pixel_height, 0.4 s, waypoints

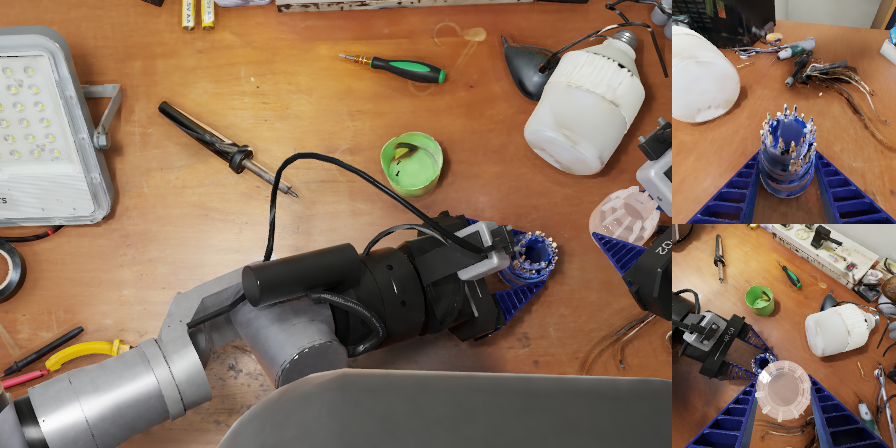R 203 697 169, -45 76 47, 72 0 70, 48. L 153 856 165, 86 41 29, 32 -1 -95, 51. Camera 880, -5 97 23, 100 5 0

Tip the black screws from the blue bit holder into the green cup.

R622217183499500500457 L527260023500500501531
